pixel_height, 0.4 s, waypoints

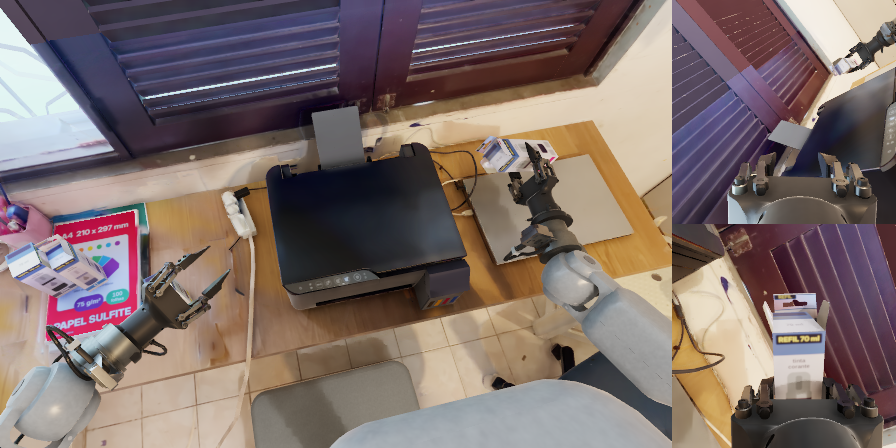R 403 773 544, -9 13 99, 38 -91 16, 50. L -204 673 252, 61 17 77, 53 63 -56, 54. Camera 985, 0 90 43, 100 0 0

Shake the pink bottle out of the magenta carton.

R487141243511469433497 L267240315525528509498
